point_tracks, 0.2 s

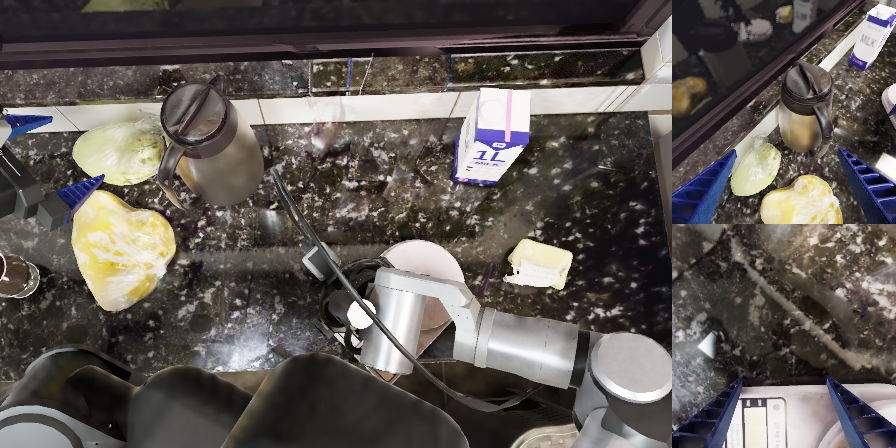R 11 108 1045, -27 -6 96, 71 -69 16, 84. L -333 -94 799, 59 -43 68, 69 72 -14, 103. Camera 1063, 0 -23 -97
0: (365.5, 302.6, 0.930)
1: (319.9, 312.3, 1.037)
2: (364.5, 267.8, 1.054)
10: (-21.2, 186.6, 0.717)
11: (102.7, 183.7, 0.790)
12: (41.2, 115.2, 0.807)

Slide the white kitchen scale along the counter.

0: (374.2, 316.8, 0.925)
1: (329.0, 332.3, 1.030)
2: (366.0, 281.1, 1.049)
